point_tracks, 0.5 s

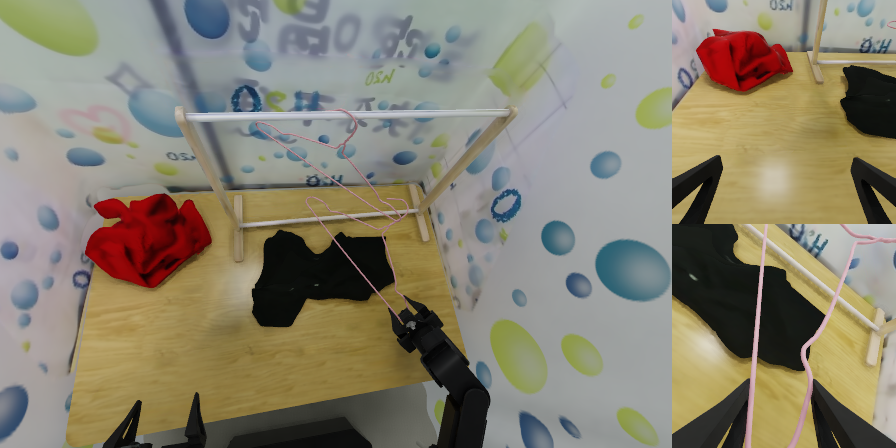R 156 201 683, -38 -47 79, 77 -64 -1, 45. L -320 341 526, -14 -71 69, 99 -5 15, 100. Base. Camera 794, 15 -40 -90
0: (431.5, 345.8, 0.588)
1: (389.3, 314.2, 0.683)
2: (409.6, 297.4, 0.682)
10: (146.3, 490.9, 0.443)
11: (200.7, 399.4, 0.535)
12: (132.5, 408.8, 0.517)
base: (0.000, 0.000, 0.000)

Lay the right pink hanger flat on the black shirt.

0: (408.0, 353.5, 0.628)
1: (366.4, 328.5, 0.709)
2: (371.2, 322.3, 0.716)
10: (146.3, 490.9, 0.443)
11: (200.5, 399.4, 0.535)
12: (132.7, 408.8, 0.517)
